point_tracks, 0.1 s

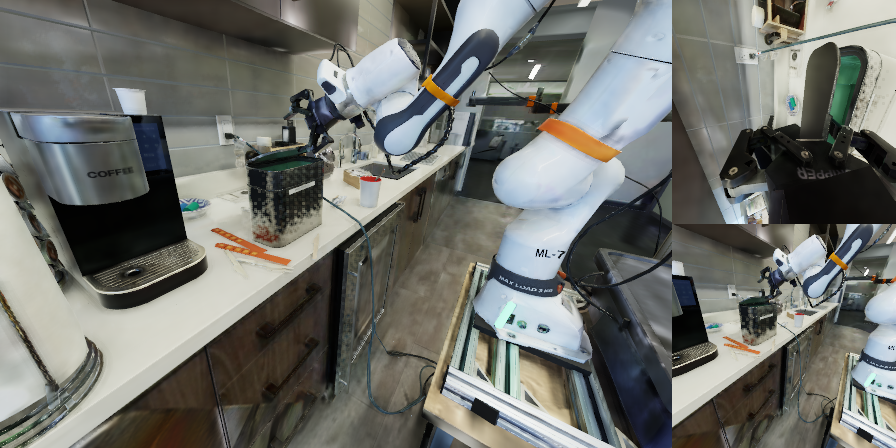R -119 -245 694, -77 25 59, 40 91 13, 88. Camera 354, 5 -91 -40
0: (325.4, 112.6, 0.623)
1: (284.4, 115.8, 0.686)
2: (300.9, 153.4, 0.701)

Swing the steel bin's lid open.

0: (313.7, 101.6, 0.630)
1: (273.9, 103.0, 0.690)
2: (288.9, 141.6, 0.707)
